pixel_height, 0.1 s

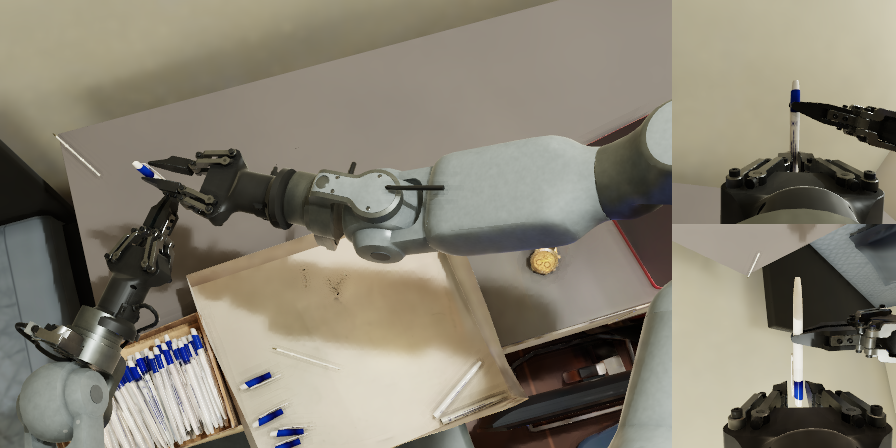R -226 977 334, -92 28 28, -31 -9 -95, 22. L -209 1025 318, 37 4 93, 81 -50 -30, 9. Camera 1248, 0 96 26, 100 0 0

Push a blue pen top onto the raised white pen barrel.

R157170285500500501501 L173196223500500500491
